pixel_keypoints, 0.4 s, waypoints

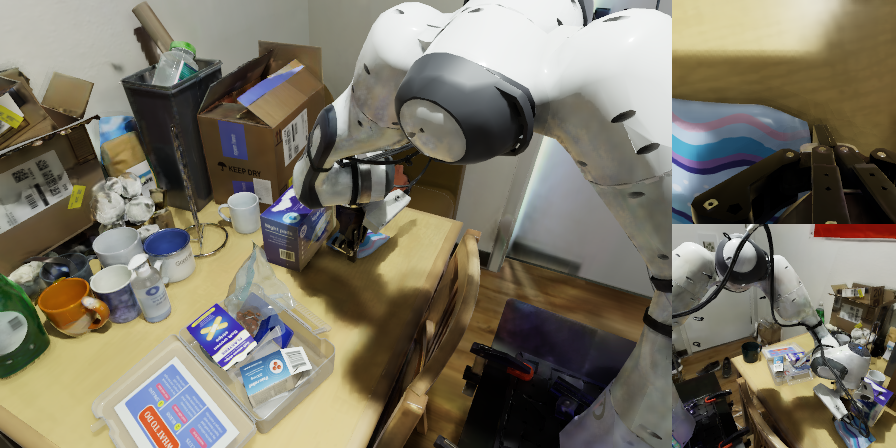R 38 78 995, 1 80 59, -59 48 -65, 0. Camera 673, 0 -80 -60

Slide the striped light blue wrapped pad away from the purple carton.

R539454580537508578535518572
